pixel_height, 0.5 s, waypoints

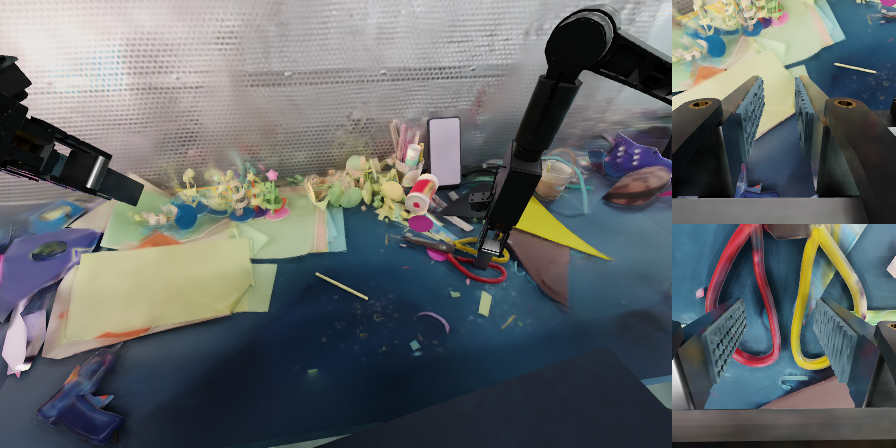R 273 439 406, 0 100 0, 40 0 91, 48. L -216 182 254, 18 82 55, 95 0 -31, 21. Base. Head -16 42. Camera 466, 0 67 74, 100 0 0

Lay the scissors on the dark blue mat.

R481256019500500500452 L113187284500500500502 B500500500 E500499
